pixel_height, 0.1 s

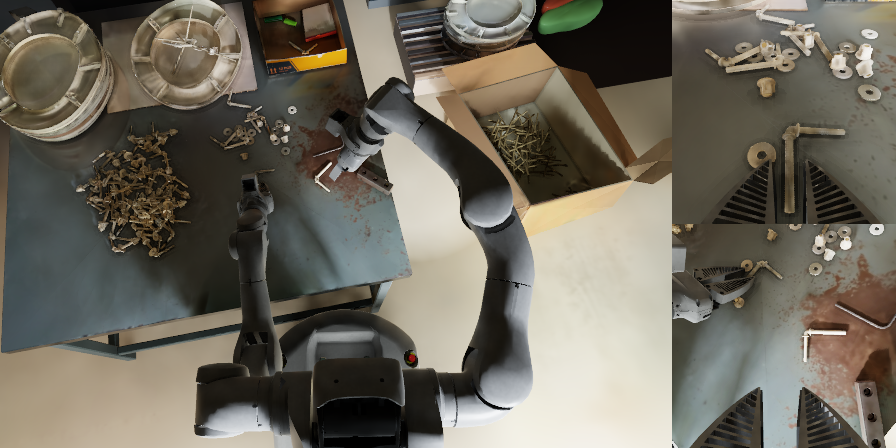R 2 1171 581, -30 95 4, 60 16 78, 32. L -255 1371 629, -12 71 70, 99 0 17, 25. Camera 1389, 0 94 34, 100 0 0

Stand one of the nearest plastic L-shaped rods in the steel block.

R338172218500500500502 L257186018500500500486
